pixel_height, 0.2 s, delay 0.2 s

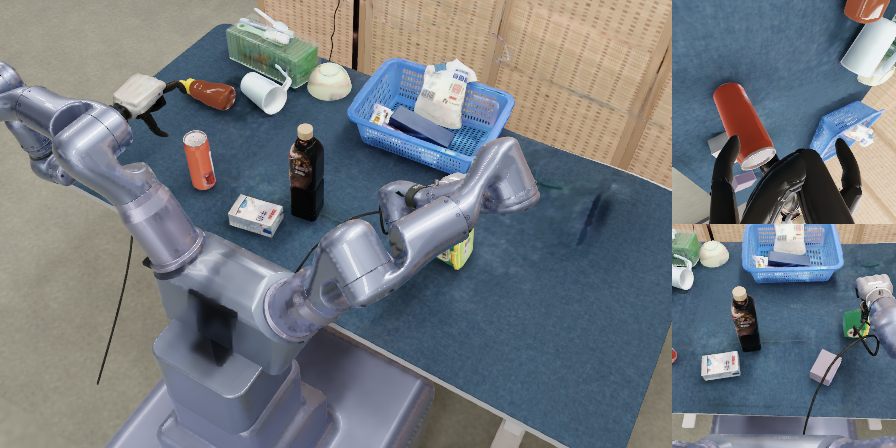R 245 1087 931, -25 96 14, 51 0 86, 84, tips -37 81 128, -49 149 135, -46 76 90, -56 72 72, -63 75 50. L -366 1040 1195, 71 70 10, 37 -48 79, 96, tips 30 74 132, 43 155 135, 39 78 82, 46 79 64, 56 80 46. Camera 1207, 0 77 64, 100 0 0

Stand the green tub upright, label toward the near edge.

R460220119508501513512t500499501i500502500
